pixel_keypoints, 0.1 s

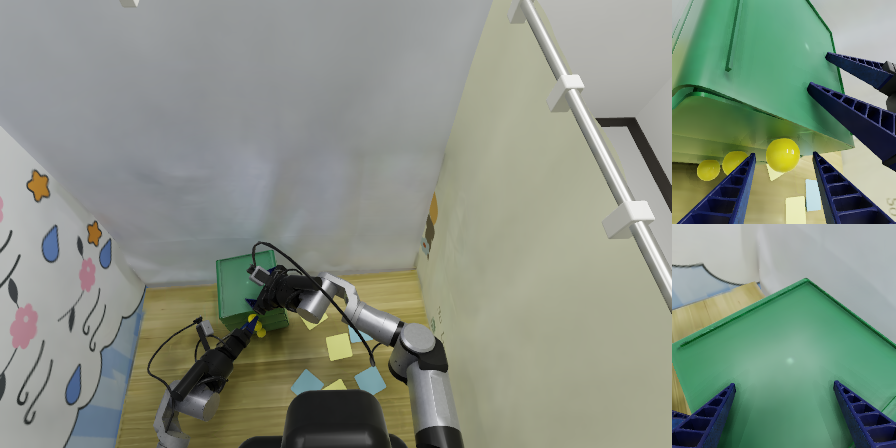R -245 190 1205, -76 0 65, 39 -79 46, 86. L -254 290 1191, 32 -52 79, 64 -50 -59, 52. Camera 1368, 0 -49 -87

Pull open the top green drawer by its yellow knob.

R447601504413616506428574502 L395689504422638506411649501
